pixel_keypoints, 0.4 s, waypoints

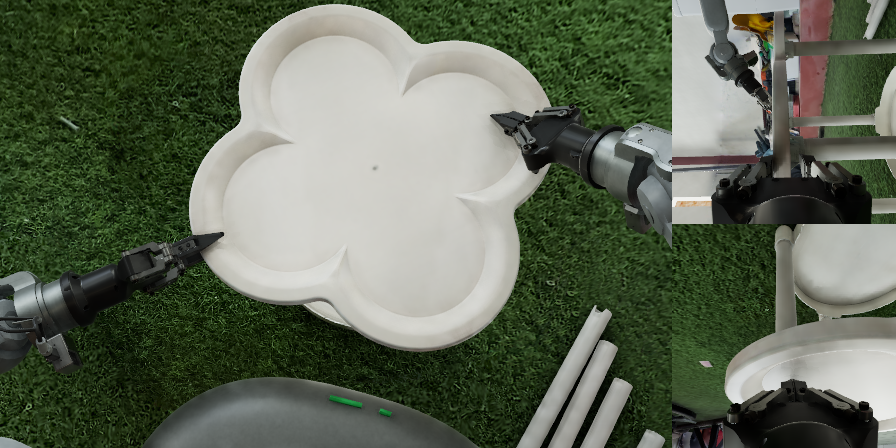R 206 -137 1010, -51 -35 79, -74 65 -19, 0. L -148 20 972, 91 -39 9, 2 27 96, 28. Camera 1244, 0 -29 -96

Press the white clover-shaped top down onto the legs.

R729382497666339499655354499 L289585500384538511376517495
